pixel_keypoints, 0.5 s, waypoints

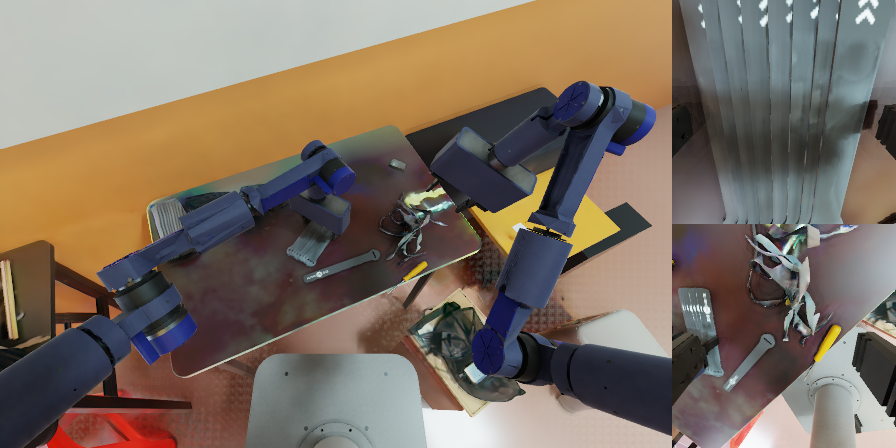R 225 -55 653, -25 33 91, 82 57 2, 67. L -41 9 836, 0 49 87, 85 46 -26, 82. Base. Head 0 60. Camera 751, 0 -50 -87

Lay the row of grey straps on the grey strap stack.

R649417500593443500626477500 L483471512501521510469494510 B500500500
